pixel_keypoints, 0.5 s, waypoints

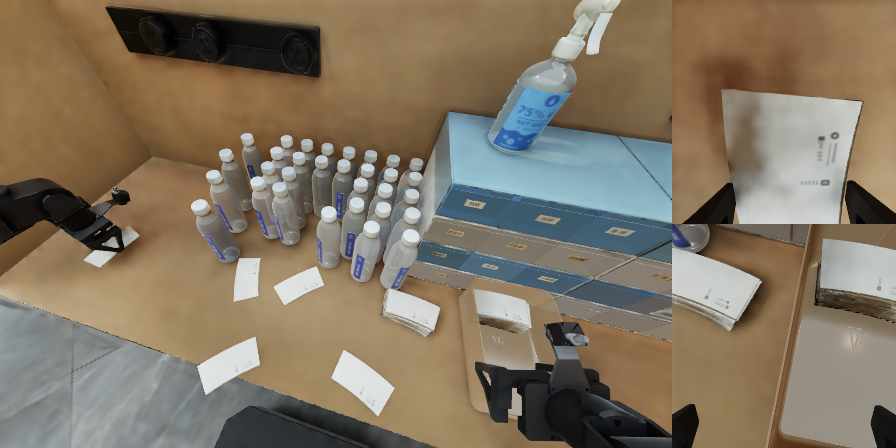R 275 229 370, -1 6 100, 100 3 1, 94. L -575 49 605, -2 61 79, 88 39 -28, 59. Base. Camera 571, 3 -62 -78

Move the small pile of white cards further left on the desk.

R759812500637717500712719500 L219481521273530527251521507
